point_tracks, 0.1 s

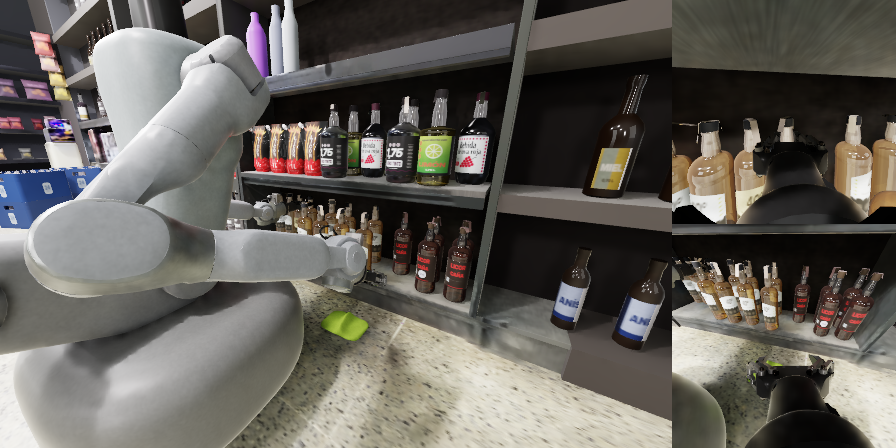R 89 174 771, 27 35 90, 95 6 -31, 97. L -132 -115 1376, 70 -21 68, 72 20 -67, 28. Camera 517, 0 -96 -29
0: (357.5, 274.5, 0.664)
1: (346.8, 278.7, 0.789)
2: (384.5, 283.8, 0.753)
10: (293.7, 206.3, 1.293)
11: (314.6, 203.5, 1.359)
12: (308.8, 202.2, 1.392)

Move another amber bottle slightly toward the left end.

10: (293.7, 206.4, 1.293)
11: (312.9, 203.2, 1.369)
12: (310.5, 202.6, 1.382)
